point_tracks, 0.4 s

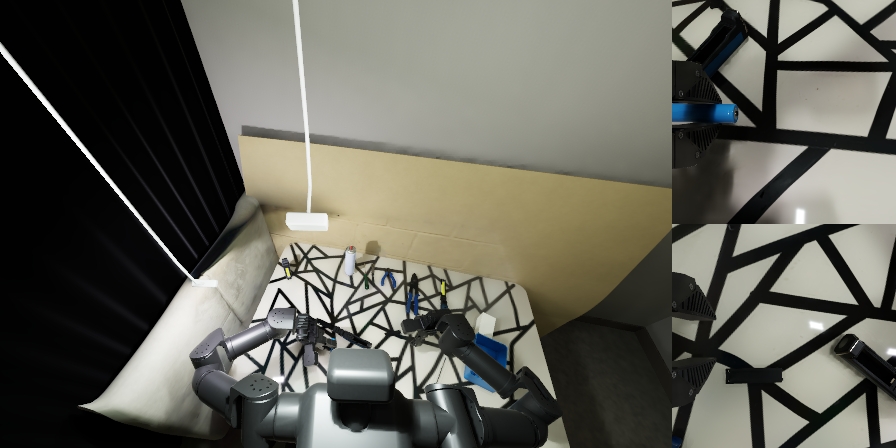R 332 499 1154, -17 65 74, -18 -76 62, 37. L -17 545 1160, 50 55 67, -87 34 37, 18. Camera 1286, 0 -66 -75
0: (422.6, 327.4, 1.065)
1: (413.6, 343.8, 1.136)
2: (409.0, 330.5, 1.171)
10: (317.5, 340.0, 1.079)
11: (328.6, 347.5, 1.167)
12: (336.0, 346.1, 1.153)

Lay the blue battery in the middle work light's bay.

0: (422.6, 327.5, 1.065)
1: (413.6, 343.8, 1.136)
2: (409.1, 330.7, 1.171)
10: (319.9, 338.0, 1.087)
11: (334.1, 343.4, 1.173)
12: (339.3, 345.9, 1.151)
